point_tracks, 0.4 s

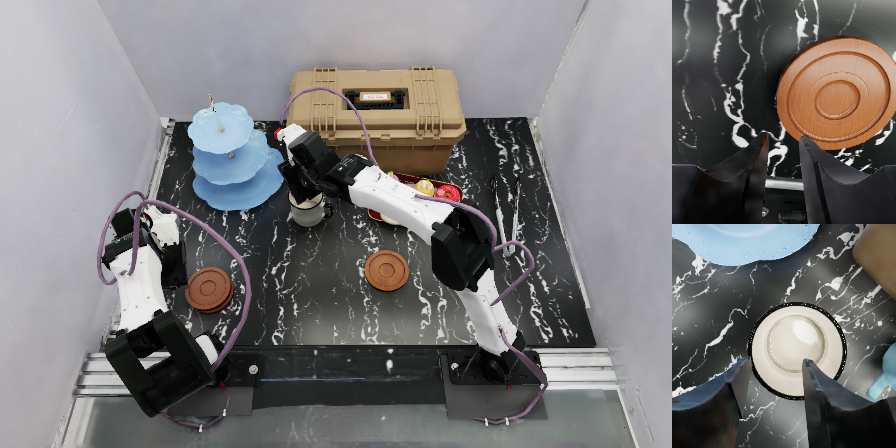R -84 -90 981, -47 -14 87, 76 -56 32, 39. L -357 132 937, -2 20 98, 99 -15 5, 24. Camera 947, -3 -51 -86
0: (322.9, 189.6, 0.876)
1: (290.9, 193.0, 0.972)
2: (310.2, 180.0, 0.991)
10: (157.7, 278.2, 0.819)
11: (188.8, 280.5, 0.938)
12: (169.6, 283.5, 0.936)

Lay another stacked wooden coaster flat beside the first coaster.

0: (315.1, 191.3, 0.879)
1: (283.8, 197.5, 0.974)
2: (301.8, 183.5, 0.993)
10: (157.7, 278.2, 0.819)
11: (188.9, 280.5, 0.938)
12: (169.5, 283.5, 0.936)
